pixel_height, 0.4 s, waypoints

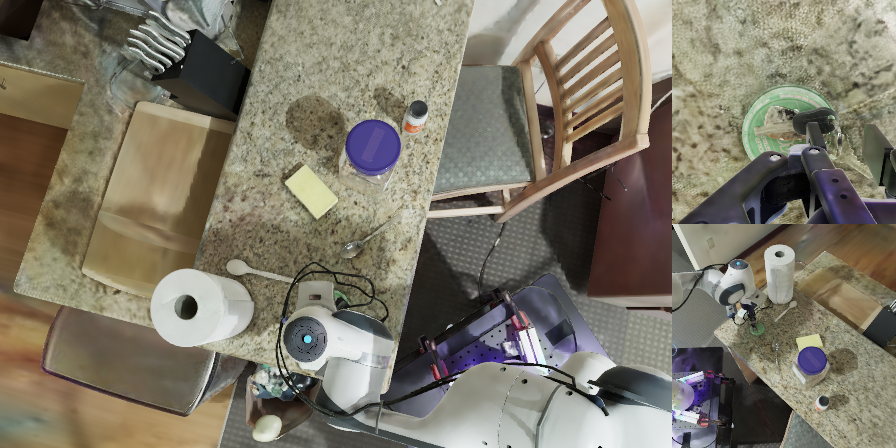R -28 1121 -27, 7 100 6, -72 9 -69, 30. Camera 1166, 0 99 17, 100 0 0

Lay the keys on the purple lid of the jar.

R327322043500498501470
